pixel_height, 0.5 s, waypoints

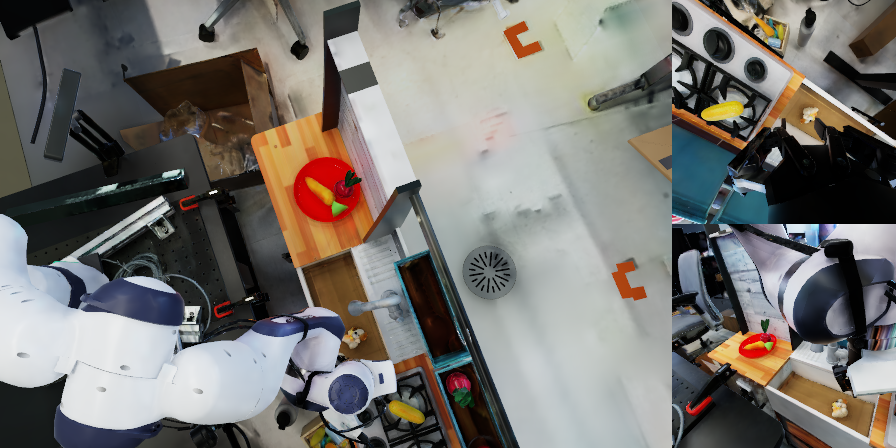R 50 1201 -160, 9 100 0, -79 8 61, 53. Camera 1388, 0 99 17, 100 0 0

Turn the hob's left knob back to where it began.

R363404203499484507498
